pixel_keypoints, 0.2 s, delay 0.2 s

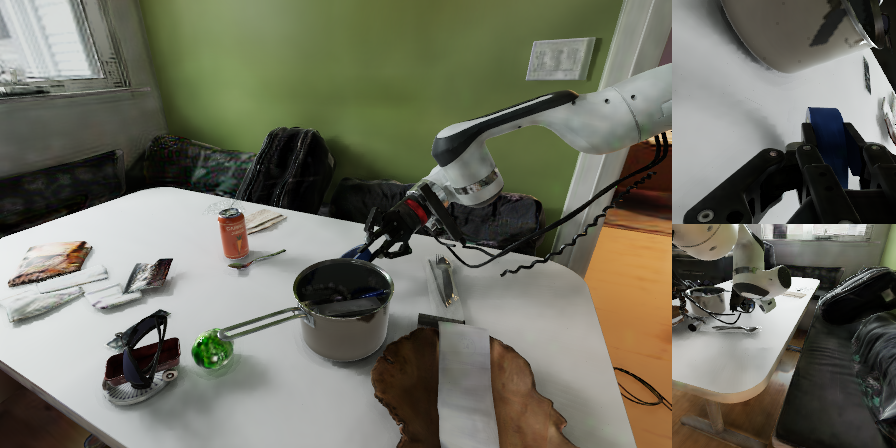R 68 66 730, -74 64 -23, -62 -77 -16, 25. Camera 445, -2 -90 -43

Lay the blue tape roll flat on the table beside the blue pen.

R566495503531551501525541506
